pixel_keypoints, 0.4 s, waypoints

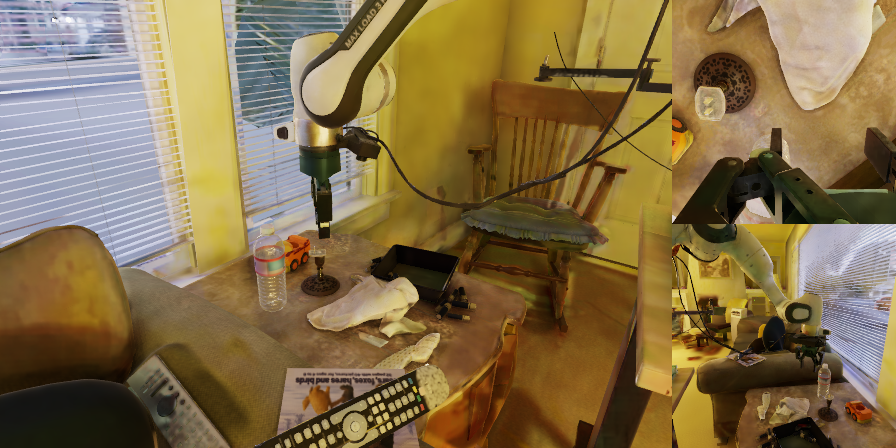R -27 7 828, 2 92 40, 13 39 -91, 64. Camera 544, -1 -91 -40

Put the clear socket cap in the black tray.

R477432648479497632480519650
